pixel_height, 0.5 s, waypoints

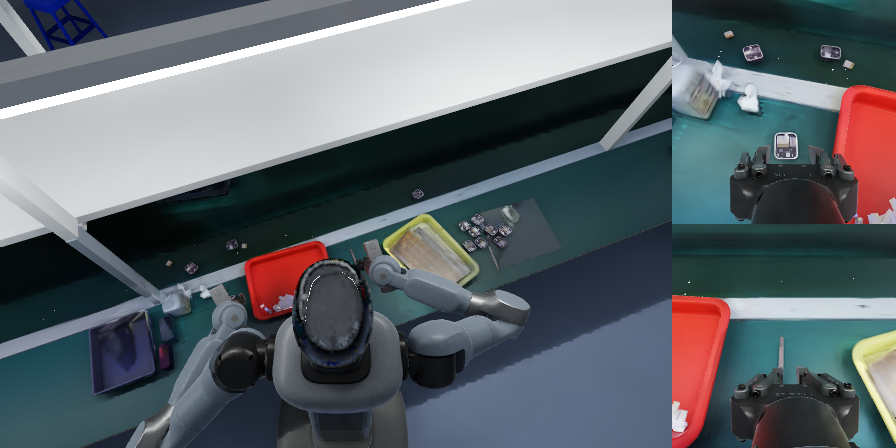R 65 1306 594, -19 84 51, 94 0 35, 18. L -401 1313 441, -26 86 45, 85 -1 53, 54. Camera 1362, -2 87 50, 100 2 0

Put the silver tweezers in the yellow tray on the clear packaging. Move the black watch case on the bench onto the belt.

R358259053499502500499 L231303043497496500499
